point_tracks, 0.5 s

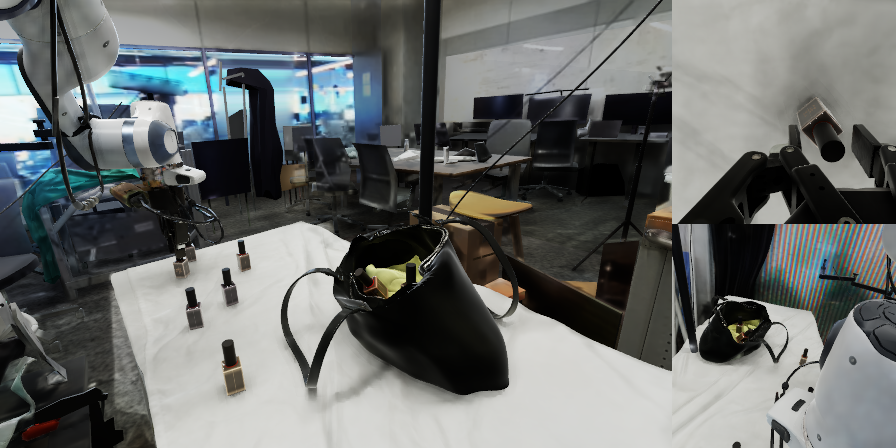R -393 66 842, 2 95 32, -69 -22 69, 43. Camera 389, -5 -95 -32
0: (168.2, 203.6, 0.803)
1: (181.7, 254.1, 0.820)
2: (172.3, 247.1, 0.863)

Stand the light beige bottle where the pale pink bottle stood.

0: (168.1, 206.4, 0.808)
1: (179.6, 253.8, 0.841)
2: (176.7, 251.7, 0.855)
